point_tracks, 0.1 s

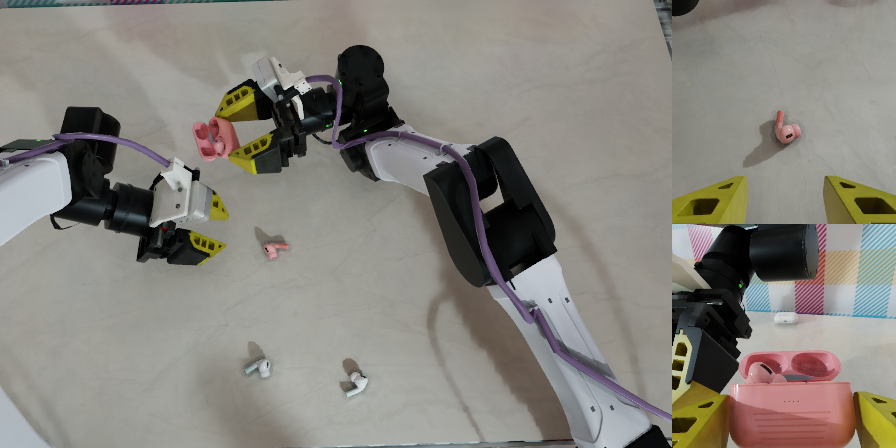R -137 -114 820, -94 31 -17, -35 -84 42, 60. L -149 9 798, 84 23 49, -1 92 -40, 37. Camera 795, -1 -42 -91
0: (317.4, 110.6, 0.841)
1: (239.3, 160.6, 0.803)
2: (221.9, 112.7, 0.837)
10: (122.6, 208.0, 0.739)
11: (216.0, 251.9, 0.786)
12: (220.0, 210.7, 0.809)

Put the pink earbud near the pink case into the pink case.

0: (317.4, 110.8, 0.840)
1: (237.7, 156.3, 0.806)
2: (223.5, 116.7, 0.834)
10: (131.7, 211.2, 0.757)
11: (225.2, 253.4, 0.793)
12: (229.7, 212.2, 0.818)
